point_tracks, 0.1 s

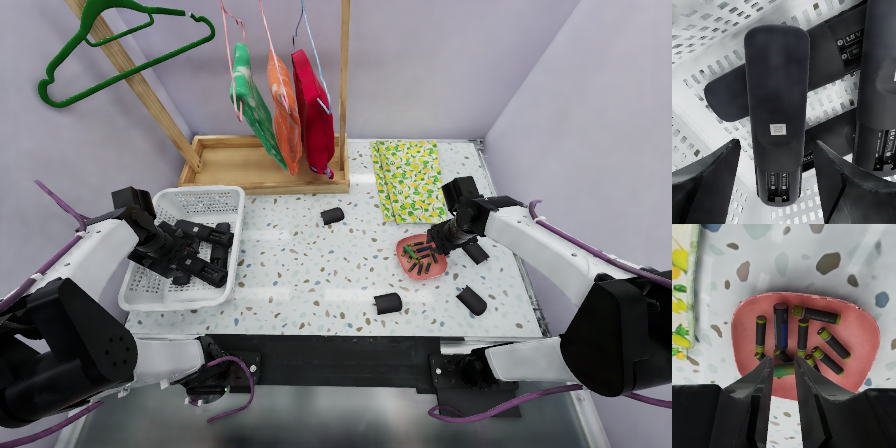R 276 59 693, 16 27 95, 32 90 -31, 16. L -408 100 665, -26 34 91, 42 -80 42, 62. Camera 703, 0 -47 -88
0: (444.7, 235.1, 0.579)
1: (430.7, 238.9, 0.699)
2: (436.3, 250.7, 0.688)
10: (169.6, 250.1, 0.556)
11: (195.5, 247.9, 0.682)
12: (174.9, 274.2, 0.648)

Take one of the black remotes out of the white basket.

0: (444.7, 235.1, 0.579)
1: (430.7, 239.0, 0.699)
2: (436.3, 250.6, 0.688)
10: (173.8, 252.8, 0.571)
11: (198.2, 250.8, 0.697)
12: (178.0, 276.0, 0.662)
